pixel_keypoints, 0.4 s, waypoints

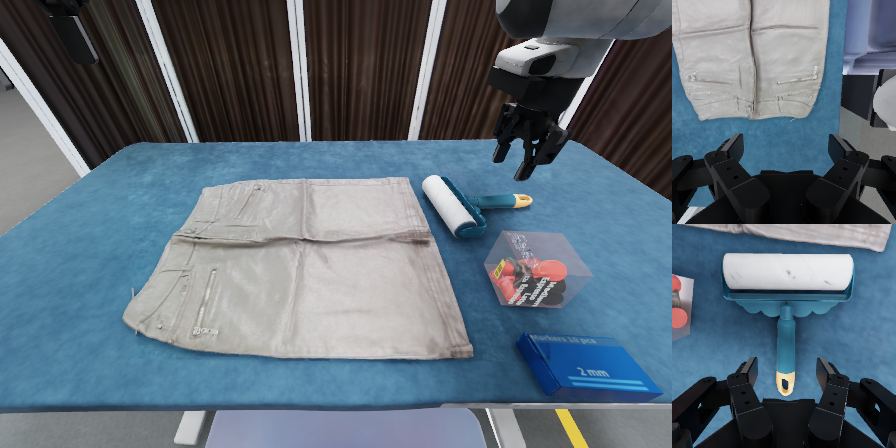R 330 -113 504, -1 75 66, -14 -66 74, 60. L -249 -135 228, 0 74 67, -3 67 -74, 85. Camera 361, -1 -74 -67

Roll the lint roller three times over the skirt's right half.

R682384621668484605645448601
